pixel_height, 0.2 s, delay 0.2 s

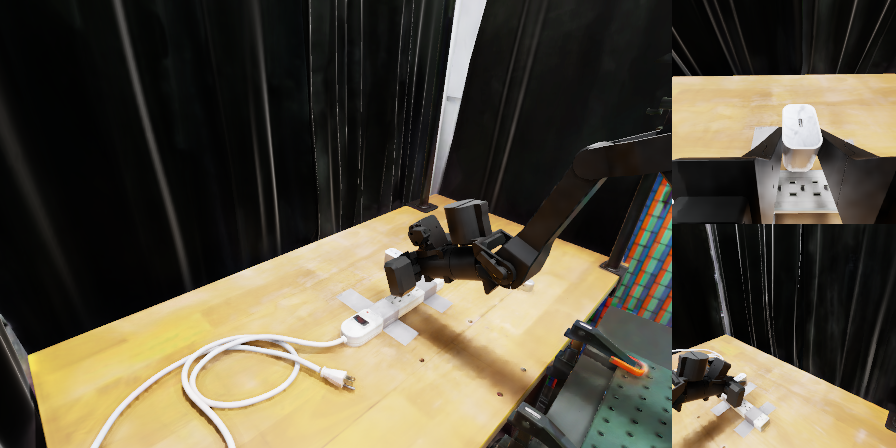R 131 406 637, -61 43 66, 74 1 67, 22. Camera 513, 1 45 89, 100 -3 0

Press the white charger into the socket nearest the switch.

R396265103501499496489
